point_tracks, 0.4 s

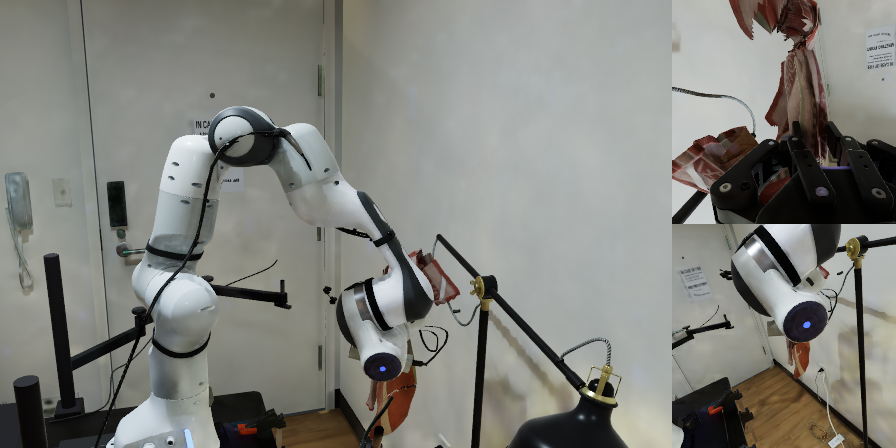R 122 154 1522, 10 -31 95, -97 -25 2, 30. Camera 850, 0 -96 -26
0: (387.5, 313.7, 1.409)
1: (399.3, 293.5, 1.522)
2: (378.2, 288.0, 1.523)

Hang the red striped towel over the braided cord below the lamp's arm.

0: (413.9, 325.3, 1.429)
1: (416.3, 302.2, 1.543)
2: (408.3, 299.2, 1.542)
